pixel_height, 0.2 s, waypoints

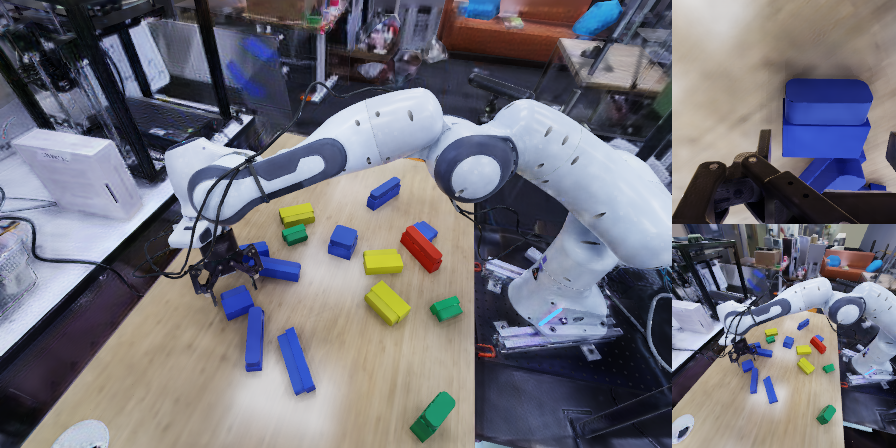R -190 651 393, 20 92 -34, 88 -1 48, 83. Camera 693, 4 72 69, 100 -5 0

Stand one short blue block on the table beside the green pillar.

R235300031499501502500
